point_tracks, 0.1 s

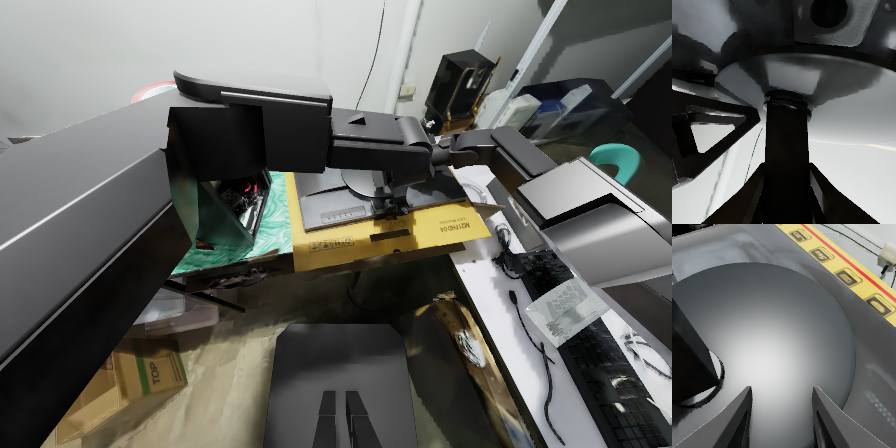R 186 -177 615, -75 1 66, 36 -83 43, 41. L 134 -145 545, 6 -28 96, -97 21 12, 28. Base. Camera 627, 1 -49 -87
0: (446.0, 153.1, 0.536)
1: (398.0, 170.4, 0.602)
2: (402.9, 155.4, 0.628)
10: (399.0, 168.5, 0.430)
11: (379.2, 169.4, 0.548)
12: (398.2, 164.8, 0.542)
base: (0.000, 0.000, 0.000)

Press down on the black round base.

0: (446.8, 157.8, 0.538)
1: (398.8, 175.3, 0.601)
2: (403.4, 160.2, 0.630)
10: (392.1, 168.5, 0.437)
11: (378.3, 168.8, 0.554)
12: (386.0, 166.8, 0.551)
